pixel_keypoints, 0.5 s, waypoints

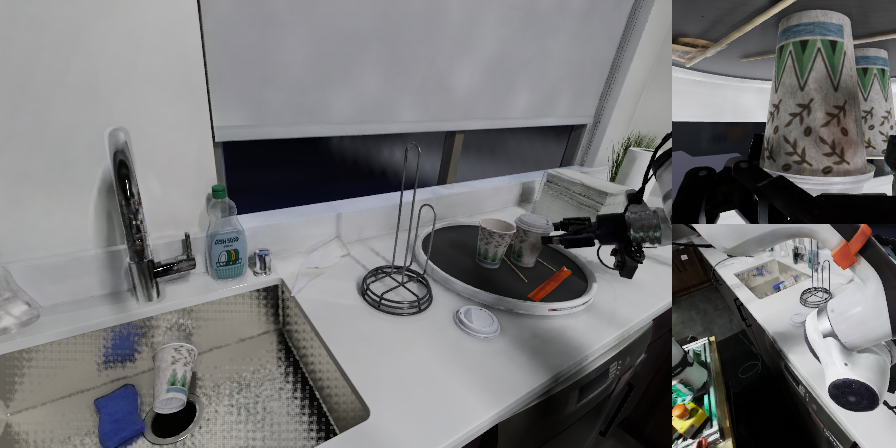R 533 25 844, -80 9 60, -54 33 -77, 84. Camera 462, 4 -91 -41

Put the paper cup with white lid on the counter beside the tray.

R745515533691511530687531533
